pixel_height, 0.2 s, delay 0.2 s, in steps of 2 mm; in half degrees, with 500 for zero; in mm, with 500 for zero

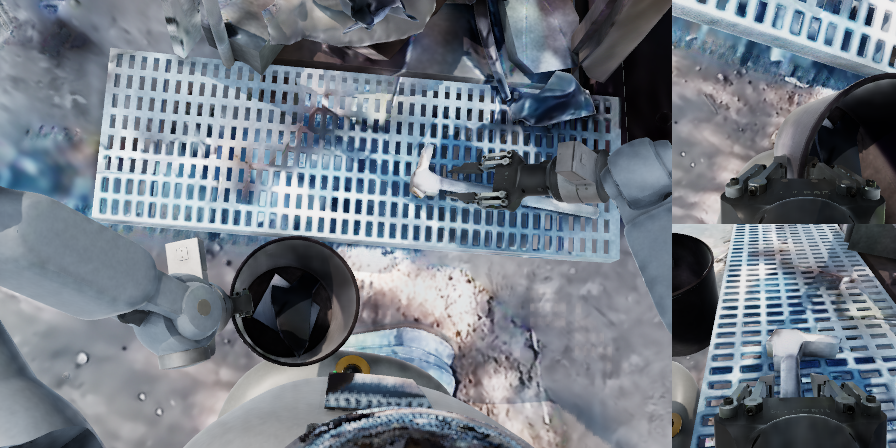R 191 1018 310, -75 64 15, 16 -4 99, 38. L -156 1036 113, 9 99 14, 98 -11 17, 17. Camera 1706, 0 97 23, 100 0 0

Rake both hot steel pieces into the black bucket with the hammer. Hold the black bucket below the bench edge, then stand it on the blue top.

R460183352499500499507 L192296380499503499483
